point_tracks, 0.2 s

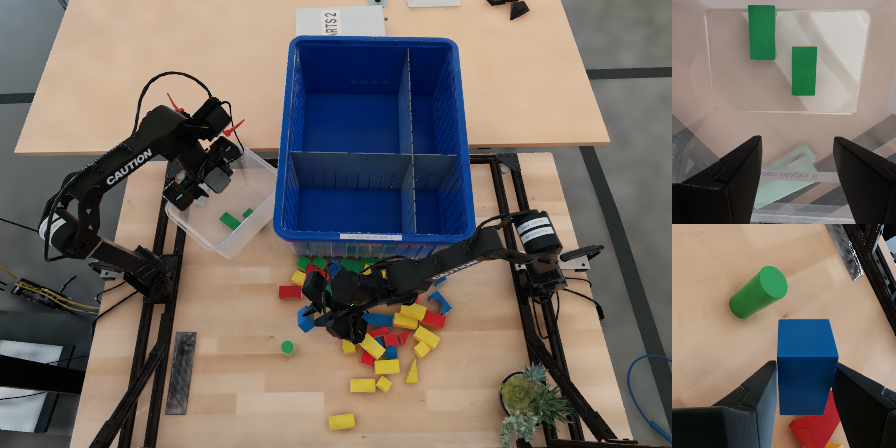R -55 208 944, -76 41 50, -62 -70 -36, 27. L -292 -87 995, 4 39 92, -62 73 -28, 39. Camera 1037, -1 -42 -91
0: (353.5, 299.9, 0.884)
1: (318.2, 323.9, 0.953)
2: (304.8, 310.7, 0.936)
10: (194.0, 160.3, 0.885)
11: (202.8, 196.2, 0.987)
12: (220.4, 178.4, 1.004)

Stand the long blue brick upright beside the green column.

0: (347.6, 299.1, 0.892)
1: (306.6, 321.3, 0.946)
2: (301.6, 314.2, 0.942)
10: (193.9, 160.3, 0.885)
11: (202.7, 196.1, 0.987)
12: (220.3, 178.5, 1.003)
